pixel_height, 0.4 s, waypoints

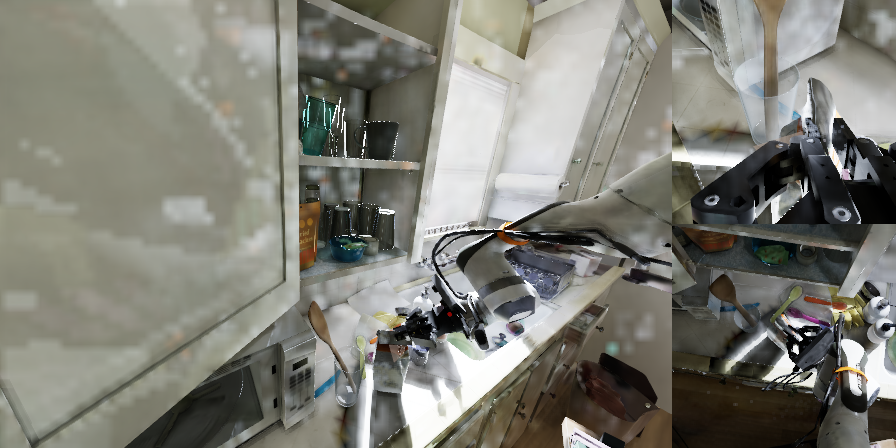R 201 456 496, -87 49 9, 10 0 99, 18. Camera 648, 1 27 96, 100 -5 0

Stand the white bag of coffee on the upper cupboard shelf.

R407271392499502502482
